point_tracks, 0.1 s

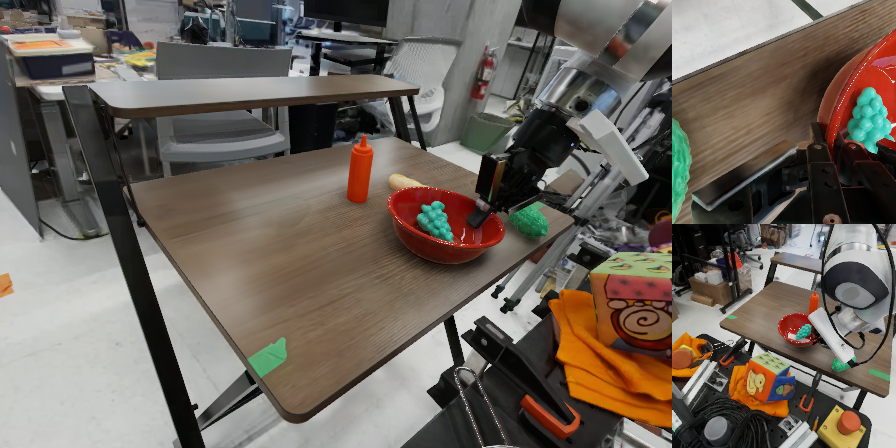R 209 -6 546, -55 79 28, -75 -32 -58, 7. Camera 291, 13 -84 -53
0: (536.2, 150.7, 0.513)
1: (483.5, 222.7, 0.554)
2: (473.8, 216.8, 0.539)

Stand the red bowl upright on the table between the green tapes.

0: (536.3, 150.7, 0.513)
1: (490.4, 226.9, 0.566)
2: (466.3, 212.1, 0.527)
